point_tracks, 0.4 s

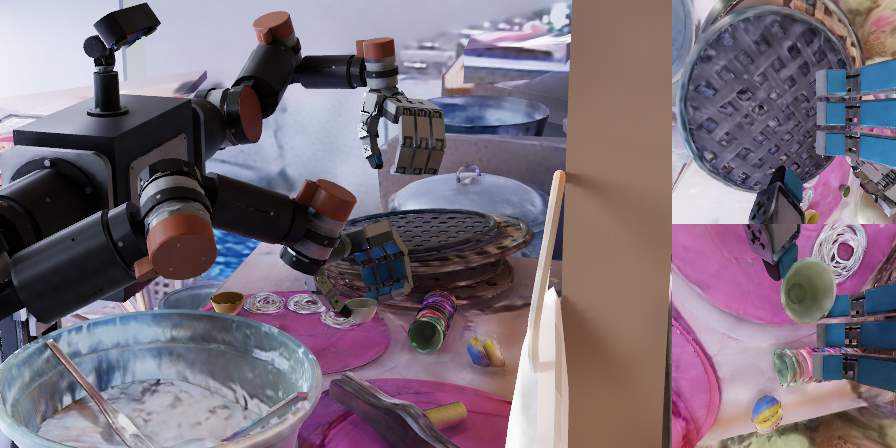R 42 143 1941, 26 96 12, -79 28 -55, 33, tips -99 -60 139, -104 -118 139, -71 -124 130, -41 -132 121. L 107 -113 2260, -14 98 15, 69 21 -69, 30, tips -101 66 135, -94 108 131, -68 124 129, -40 134 122. Camera 825, 0 -95 -32
0: (342.1, 240.1, 1.927)
1: (371.7, 301.3, 1.955)
2: (347.9, 311.0, 1.926)
3: (-0.099, -0.060, 0.139)
4: (-0.104, -0.118, 0.139)
5: (-0.071, -0.124, 0.130)
6: (-0.041, -0.132, 0.121)
10: (397.5, 109.6, 2.242)
11: (397.7, 170.5, 2.243)
12: (380.0, 166.3, 2.278)
13: (-0.101, 0.066, 0.135)
14: (-0.094, 0.108, 0.131)
15: (-0.068, 0.124, 0.129)
16: (-0.040, 0.134, 0.122)

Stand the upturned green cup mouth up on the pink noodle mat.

0: (342.0, 239.9, 1.927)
1: (371.2, 301.3, 1.955)
2: (348.1, 310.7, 1.927)
3: (-0.098, -0.060, 0.139)
4: (-0.104, -0.119, 0.139)
5: (-0.071, -0.123, 0.130)
10: (370.4, 117.4, 2.288)
11: (390.2, 173.7, 2.284)
12: (375.6, 174.7, 2.327)
14: (-0.094, 0.107, 0.131)
15: (-0.069, 0.124, 0.130)
